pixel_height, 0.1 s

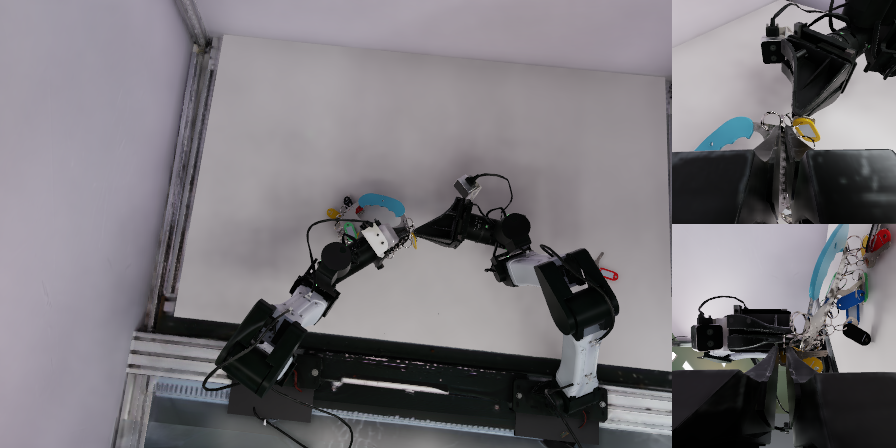R 178 1243 285, -96 -4 26, -5 100 -2, 3. L 134 1238 280, 85 8 53, 53 -1 -85, 2. Camera 1369, 0 97 23, 100 0 0

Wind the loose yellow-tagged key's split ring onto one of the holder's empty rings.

R422229127500501500497 L403233132500502499498
